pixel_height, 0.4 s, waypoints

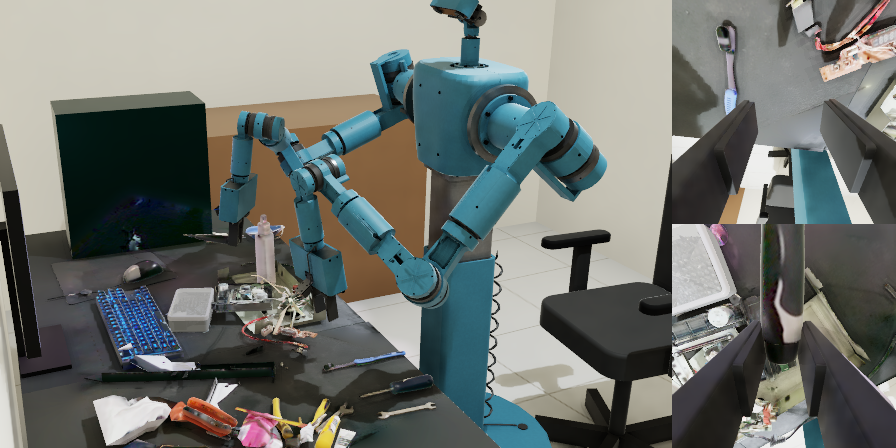R -250 718 1857, -12 99 2, 24 1 97, 20. L -21 758 1541, 15 98 9, -55 1 83, 42. Camera 863, 0 34 94, 100 0 0

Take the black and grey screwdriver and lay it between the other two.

R259241158500428502480 L290274158505477497505
